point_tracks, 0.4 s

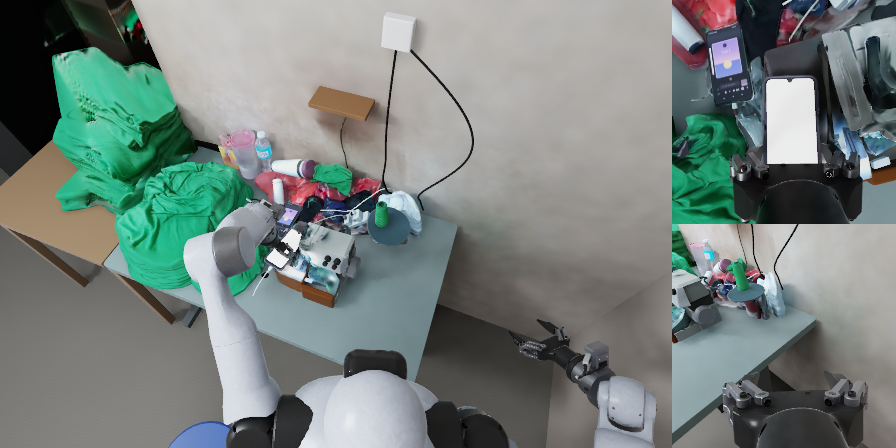R 515 280 1083, -28 -30 91, 94 -29 19, 90. L -185 101 1377, 14 38 91, 83 46 -32, 80. Camera 1304, -2 -55 -83
0: (558.8, 352.7, 0.973)
1: (507.0, 333.2, 1.072)
2: (541.1, 319.6, 1.093)
10: (273.0, 241.1, 1.268)
11: (294.2, 259.9, 1.362)
12: (271.6, 246.1, 1.393)

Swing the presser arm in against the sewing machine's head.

10: (275.7, 241.9, 1.266)
11: (295.4, 259.9, 1.361)
12: (275.5, 247.8, 1.389)
